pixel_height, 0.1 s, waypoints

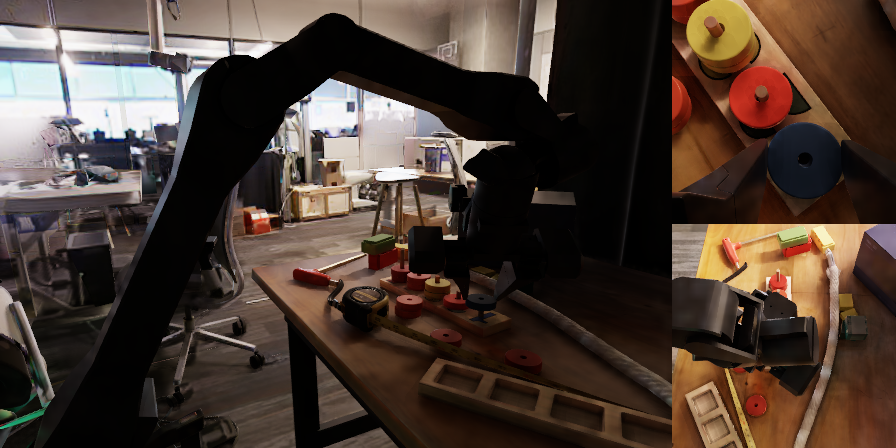R 179 204 515, 4 88 46, 99 1 -12, 33. Camera 249, 0 21 98, 100 2 0

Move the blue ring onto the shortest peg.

R481297040500501500497
